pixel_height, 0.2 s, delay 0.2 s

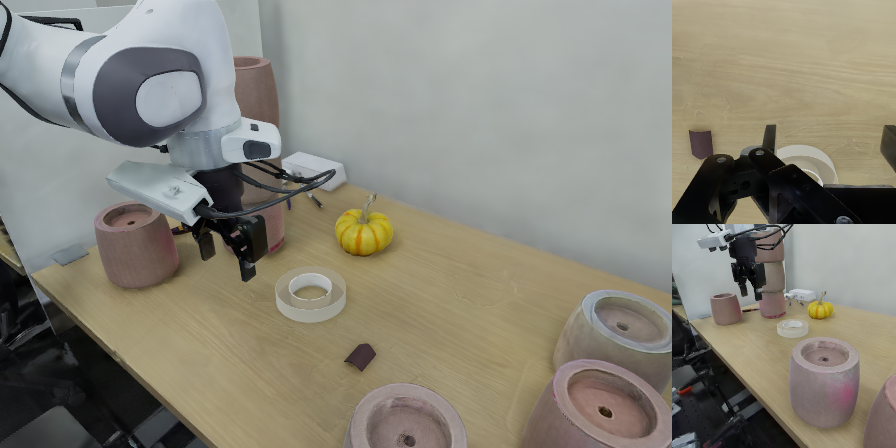R -153 375 496, 0 100 2, -82 -1 57, 77. Camera 556, 0 52 85, 100 0 0

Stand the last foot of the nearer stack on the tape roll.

R199248177498503500499
